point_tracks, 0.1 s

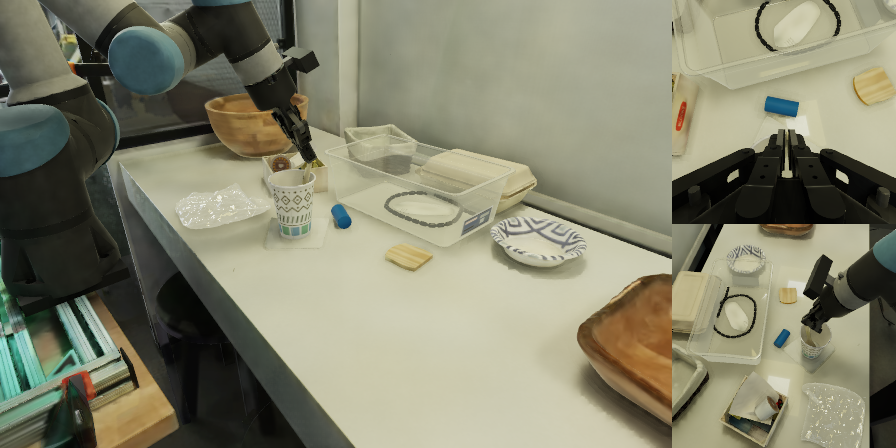R -53 -131 785, 41 71 57, 42 40 -81, 3. Camera 406, -2 -89 -46
0: (273.9, 92.9, 0.717)
1: (304.2, 149.8, 0.795)
2: (308.9, 153.3, 0.776)

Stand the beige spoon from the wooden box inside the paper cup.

0: (274.0, 94.7, 0.718)
1: (304.3, 151.9, 0.794)
2: (308.3, 154.9, 0.778)
